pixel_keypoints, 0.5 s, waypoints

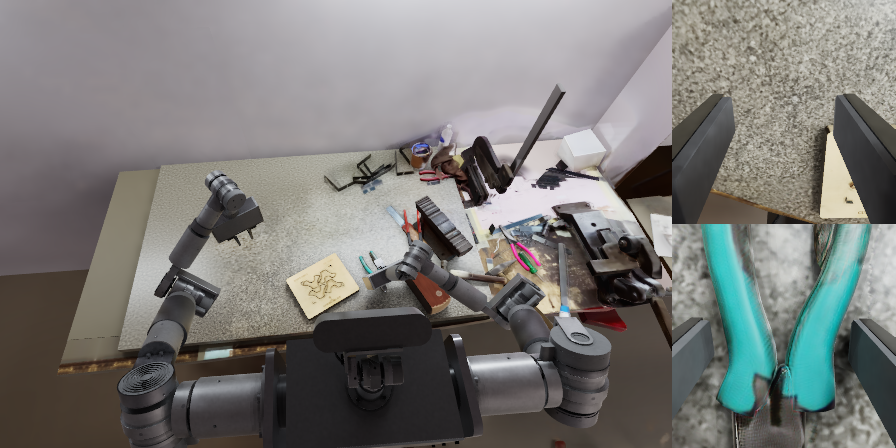R 150 182 1333, -17 16 97, 89 -39 22, 51. L -295 48 1201, 3 53 85, 85 -46 25, 37. Camera 1246, -2 -53 -85

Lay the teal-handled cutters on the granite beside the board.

R547566452528573455539562455 L400493500416517499403527501
